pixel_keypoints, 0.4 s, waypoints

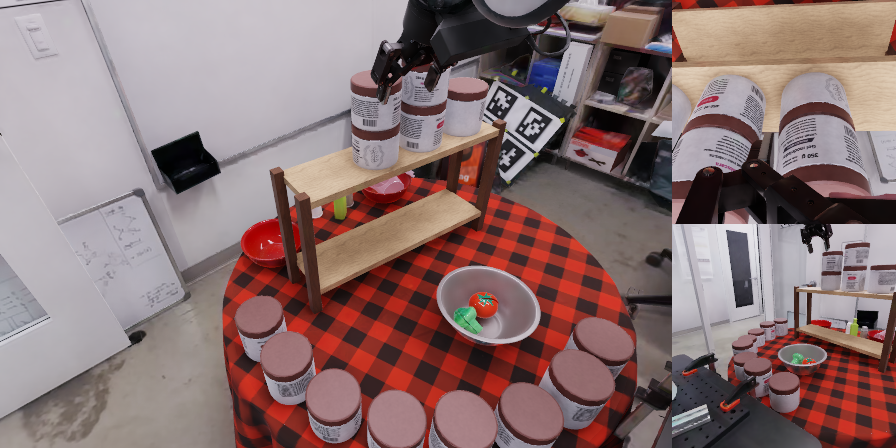R 114 -212 661, -13 50 85, -89 33 -33, 88. Camera 720, -5 -78 -63

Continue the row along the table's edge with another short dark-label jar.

R569238601576316583525336588
